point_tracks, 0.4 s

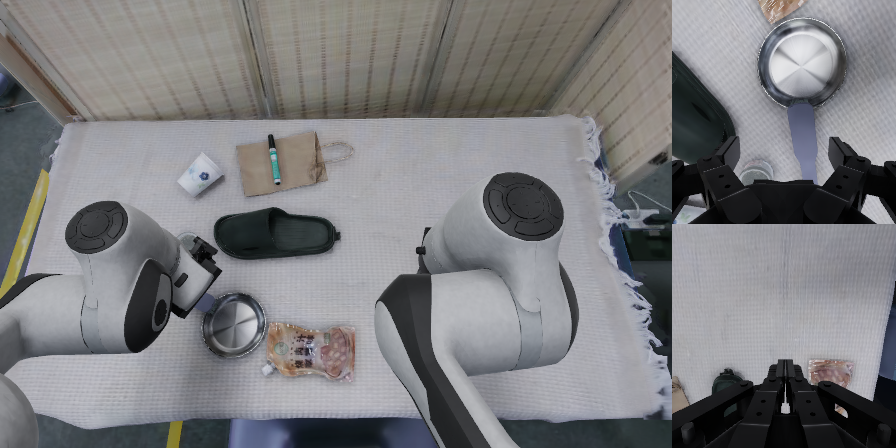R 142 85 663, -6 31 95, 0 95 -31, 1. L -265 111 774, 2 33 94, -57 78 -26, 79. Camera 910, 0 -36 -93
0: (447.5, 260.0, 0.549)
1: (423.7, 270.5, 0.667)
2: (424.6, 283.7, 0.660)
10: (169.6, 268.3, 0.661)
11: (177.4, 304.8, 0.761)
12: (212.0, 262.0, 0.787)

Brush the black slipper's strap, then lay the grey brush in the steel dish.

0: (447.5, 259.8, 0.550)
1: (423.8, 270.9, 0.666)
2: (424.6, 283.2, 0.660)
10: (155.7, 252.3, 0.669)
11: (162.6, 292.8, 0.767)
12: (200.0, 248.6, 0.797)
